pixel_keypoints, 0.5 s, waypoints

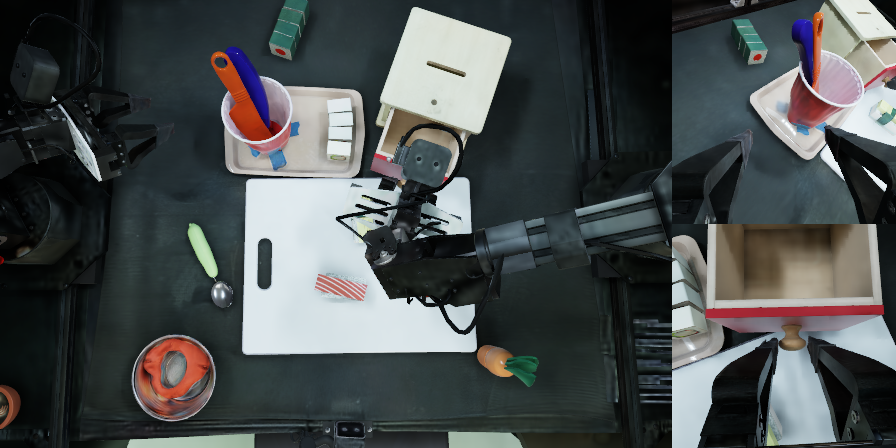R 102 -55 662, 19 -51 84, 95 32 -2, 24. L -245 -146 603, 76 -41 51, 64 63 -44, 60. Camera 713, 0 -14 -99

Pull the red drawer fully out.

R560527502559459502575467502 L226381500334363500307316500
